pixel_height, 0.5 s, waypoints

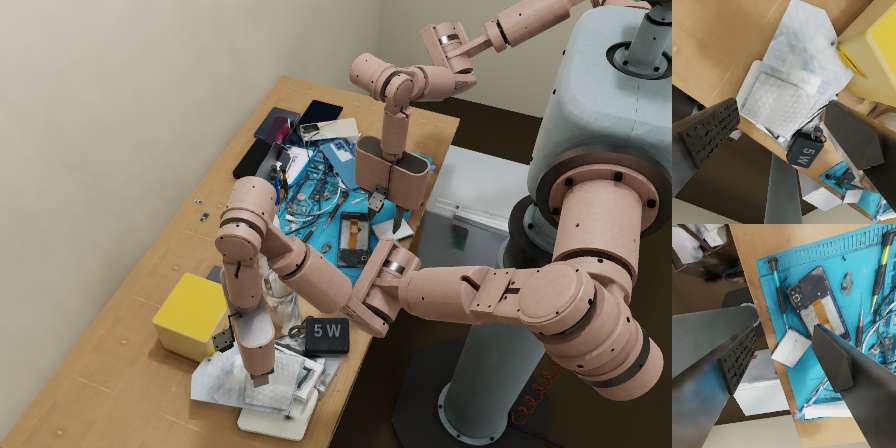R 100 919 771, -2 100 -5, -82 1 57, 53. L -144 894 442, -5 100 0, -35 -2 94, 82. Camera 1042, 0 77 64, 100 0 0

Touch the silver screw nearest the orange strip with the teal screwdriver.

R379247091500490501497 L254358147
